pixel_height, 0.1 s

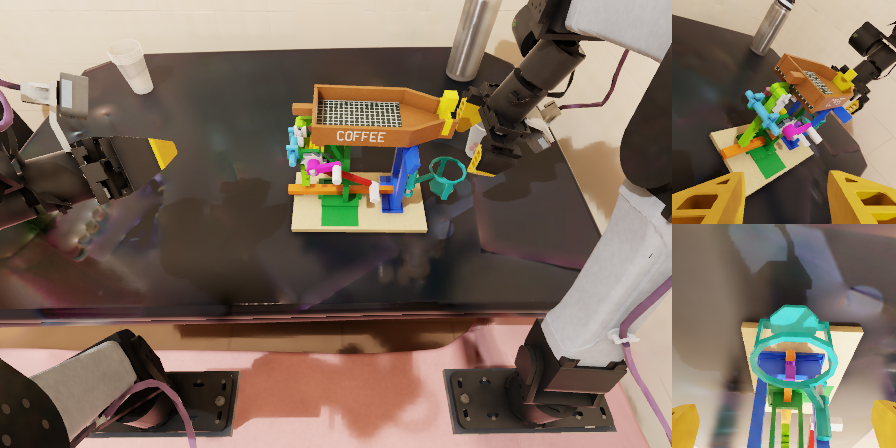R 222 416 445, -34 94 4, 3 5 -100, 86. L -213 311 326, 76 17 63, 60 -55 -58, 37. Camera 547, 0 82 57, 100 0 0

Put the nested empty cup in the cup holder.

R481128170520476510501 L161149237500500500499
